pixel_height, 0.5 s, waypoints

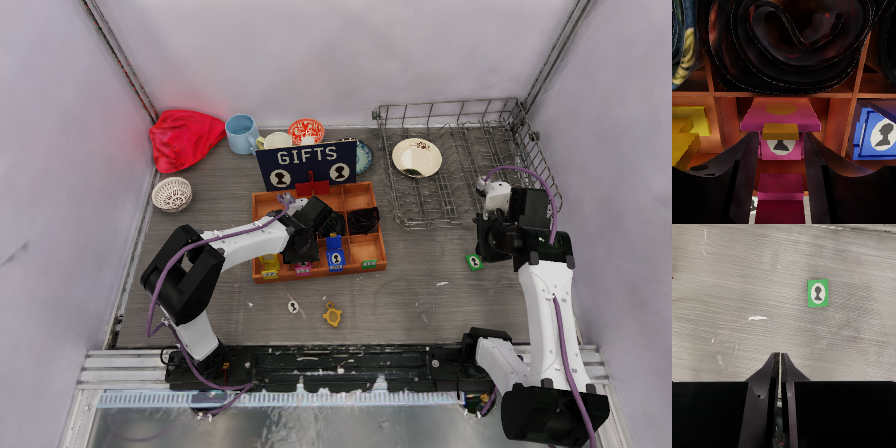R 306 783 382, -9 82 56, 98 -1 18, 0. L -107 938 435, -5 92 39, 99 0 12, 33. Camera 978, -2 87 50, 100 2 0

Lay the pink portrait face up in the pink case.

R481248194 L303259030500500500467
